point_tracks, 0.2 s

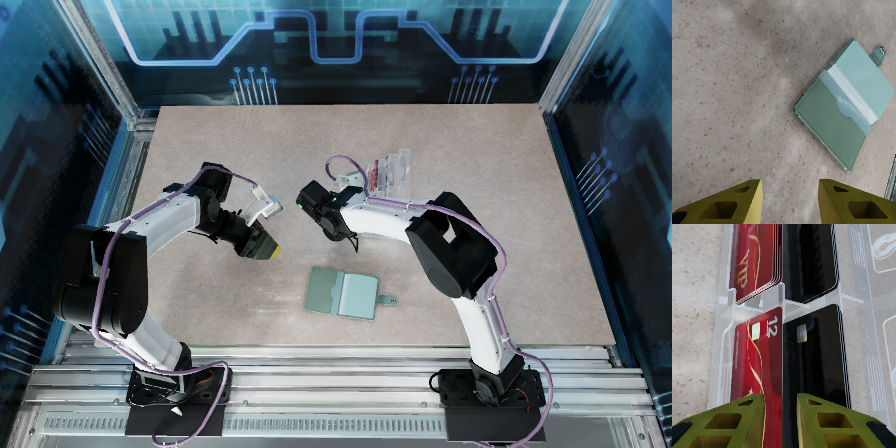R 86 -28 1028, 45 -19 87, 85 -19 -49, 15. L -135 49 950, 69 37 62, 47 41 -78, 29. Camera 933, -1 -51 -86
0: (350.9, 221.3, 0.923)
1: (366.2, 213.4, 1.036)
2: (379.7, 210.2, 1.019)
10: (225.7, 226.3, 0.876)
11: (277.3, 252.4, 0.931)
12: (269.1, 242.1, 0.969)

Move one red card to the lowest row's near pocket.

0: (349.1, 217.7, 0.913)
1: (362.9, 210.7, 1.028)
2: (379.9, 206.7, 1.007)
10: (225.7, 226.3, 0.876)
11: (277.3, 252.3, 0.931)
12: (269.1, 242.1, 0.969)
